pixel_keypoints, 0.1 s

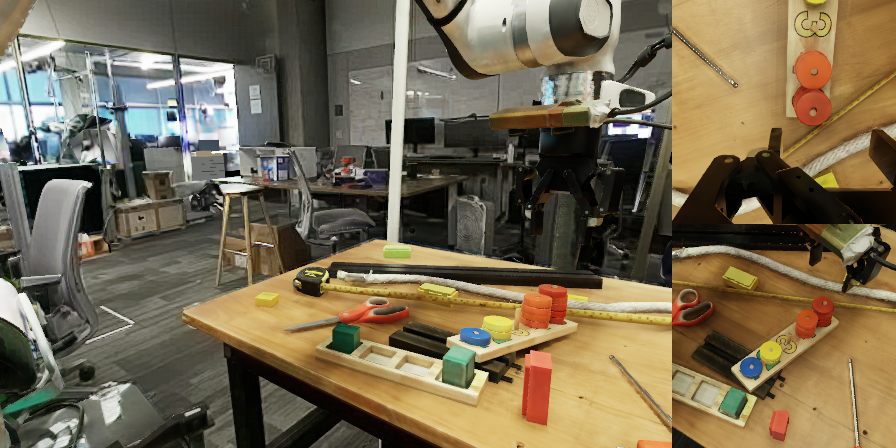R 317 17 601, -3 99 14, -53 -14 84, 63. Camera 298, -3 -98 -22

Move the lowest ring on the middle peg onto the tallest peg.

R730387501748520503695507497
